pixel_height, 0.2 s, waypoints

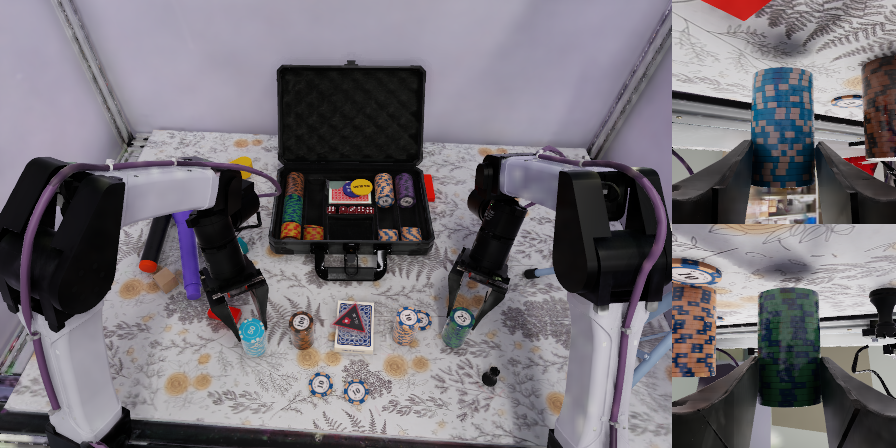R 212 650 355, -27 83 -49, 88 0 -48, 39. L -138 644 332, 20 89 -41, 89 1 46, 39. Camera 712, 0 76 65, 100 0 0

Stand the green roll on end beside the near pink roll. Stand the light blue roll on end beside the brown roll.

R464316064499500499461 L250325067501500500461
